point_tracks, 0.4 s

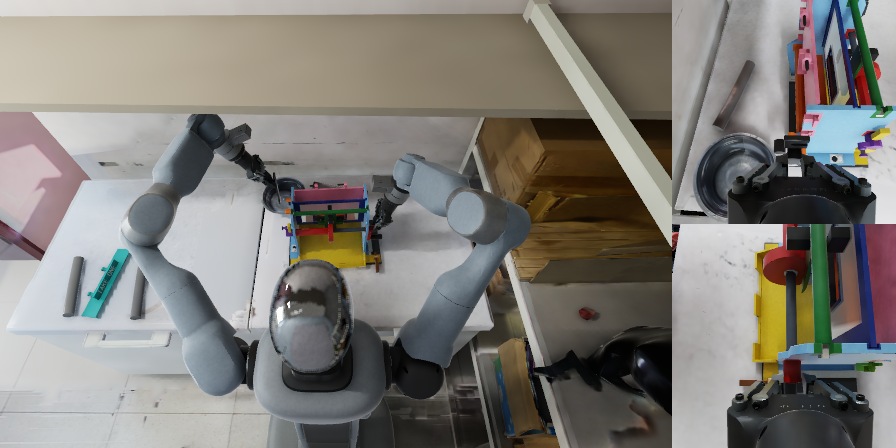R 131 12 1201, -25 53 81, -4 -84 54, 22. L -218 -138 1205, 50 46 73, 5 83 -56, 16. Camera 1177, -1 -56 -83
0: (387.2, 207.5, 1.104)
1: (374.8, 232.7, 1.189)
2: (373.6, 222.4, 1.212)
10: (249.1, 163.6, 1.117)
11: (272.6, 188.1, 1.195)
12: (273.1, 180.1, 1.215)

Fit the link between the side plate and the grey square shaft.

0: (387.2, 207.5, 1.104)
1: (374.5, 230.0, 1.195)
2: (373.9, 225.1, 1.206)
10: (252.4, 163.7, 1.117)
11: (275.5, 186.5, 1.200)
12: (275.7, 182.1, 1.211)
